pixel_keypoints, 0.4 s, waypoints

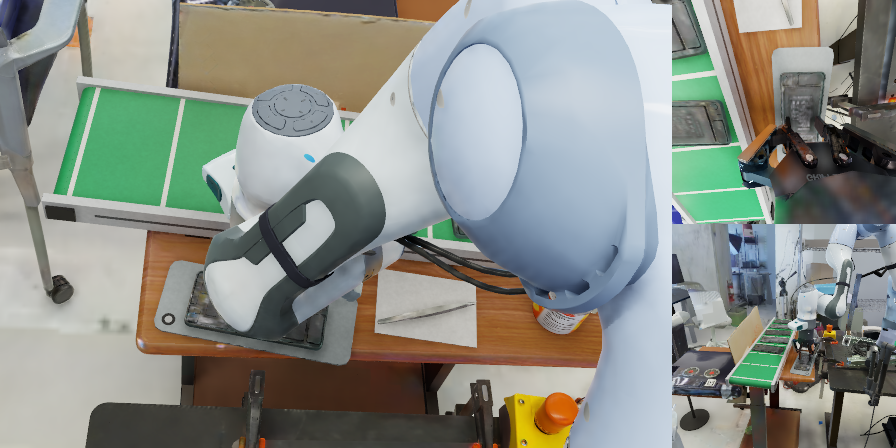R -89 93 976, -15 55 82, -13 81 -57, 47. Camera 893, 15 -55 -82

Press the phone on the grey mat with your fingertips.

R432539502426607488423629516
